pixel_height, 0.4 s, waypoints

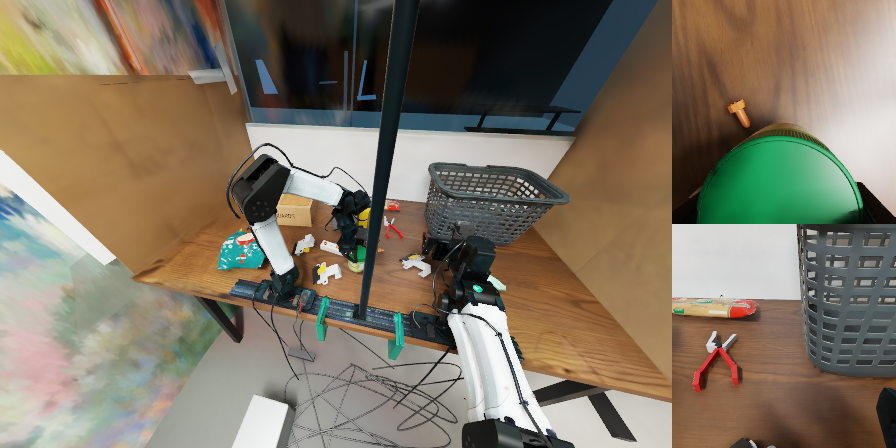R 358 437 466, 16 16 98, 99 2 -16, 110. L 78 524 469, 33 93 -15, -42 1 -91, 66. Camera 621, 0 63 78, 100 0 0

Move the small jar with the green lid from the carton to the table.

R442237184 L358261074492503502489
